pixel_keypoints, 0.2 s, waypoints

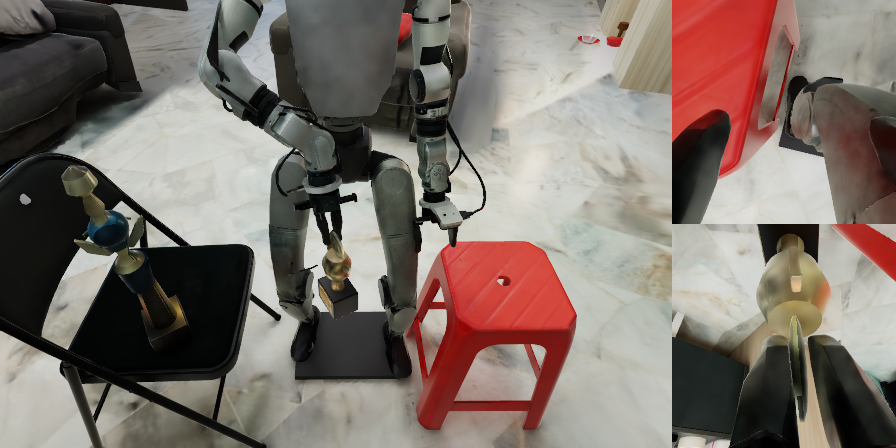R -6 25 776, 15 91 39, 94 -26 24, 10. L 230 46 965, 10 93 36, -97 17 -16, 75. Camera 798, -1 -73 -68

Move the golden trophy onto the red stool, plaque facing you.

R514415484510514470517510477 L598456500
